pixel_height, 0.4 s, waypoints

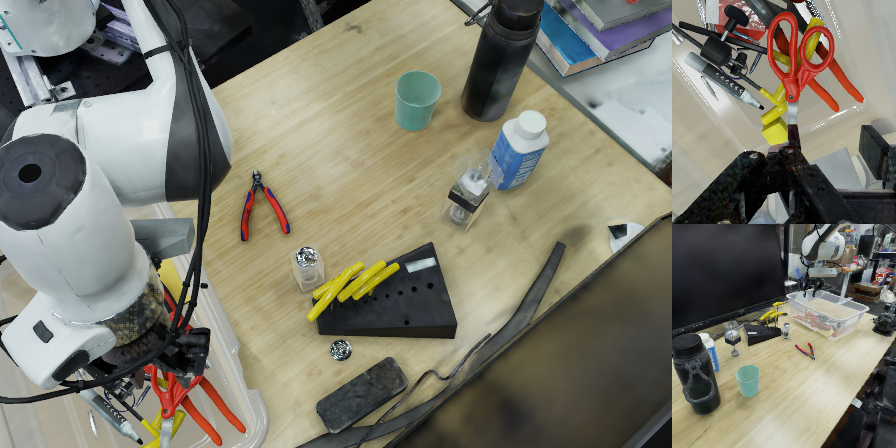R -192 664 138, 1 98 -18, 100 0 2, 48. Camera 823, 1 89 45, 100 -1 0

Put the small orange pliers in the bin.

R203216192505491501531
